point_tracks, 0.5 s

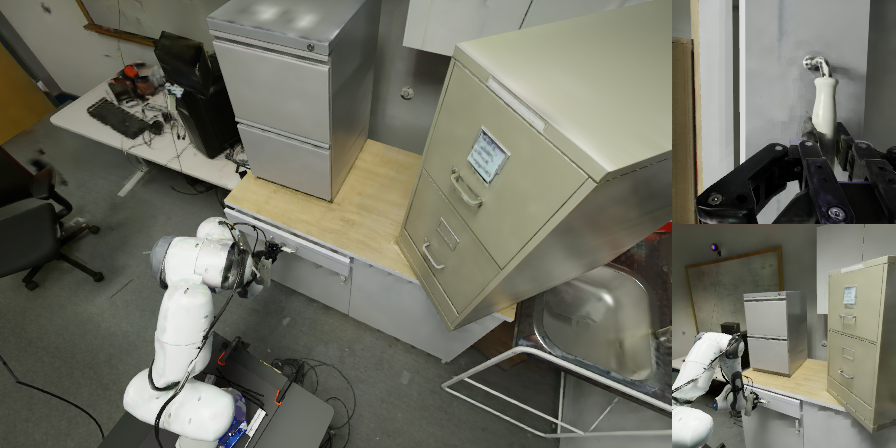R -235 101 1372, 59 -34 73, -18 83 53, 12. Camera 1098, 0 -57 -82
0: (259.7, 259.3, 1.284)
1: (281.5, 244.5, 1.363)
2: (280.8, 250.4, 1.380)

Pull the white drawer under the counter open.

0: (244.3, 280.9, 1.228)
1: (267.7, 266.0, 1.313)
2: (267.3, 269.8, 1.323)
